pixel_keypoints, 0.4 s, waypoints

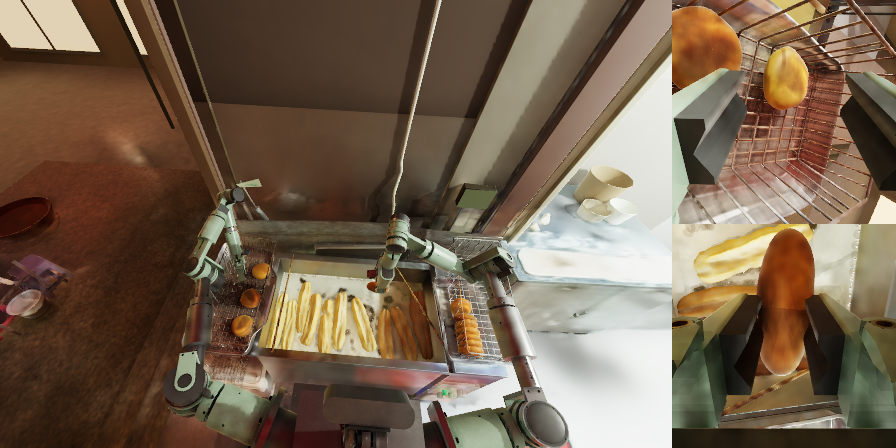R 164 232 1019, -1 52 86, 8 -85 52, 20. L -391 220 1109, 21 97 10, 26 4 -97, 47. Camera 1357, 2 -66 -75

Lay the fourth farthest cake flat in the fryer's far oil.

R544576619541589622542579610 L401537500407582494408575505
